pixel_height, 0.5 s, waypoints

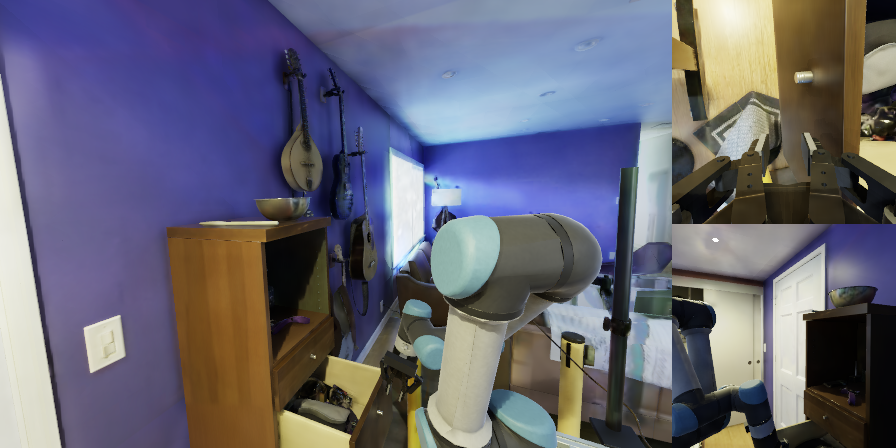R 156 615 785, -23 97 11, -85 -25 46, 30. Camera 677, 0 10 99, 100 5 0

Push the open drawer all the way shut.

R382388062506500512499
